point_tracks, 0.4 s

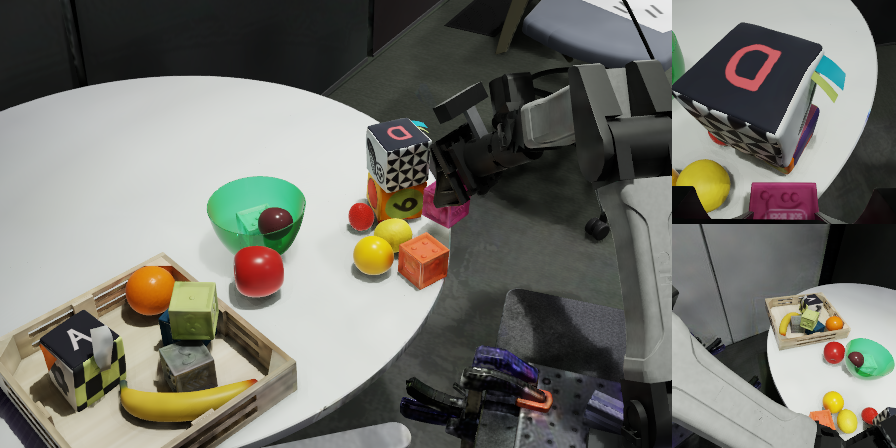R 178 -43 1273, -57 18 80, 68 -45 59, 44. Camera 822, 0 -79 -62
0: (505.6, 179.7, 1.177)
1: (436.7, 205.6, 1.254)
2: (461.0, 188.3, 1.292)

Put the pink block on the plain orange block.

0: (514.5, 153.0, 1.073)
1: (444.5, 176.4, 1.162)
2: (467.3, 163.4, 1.188)
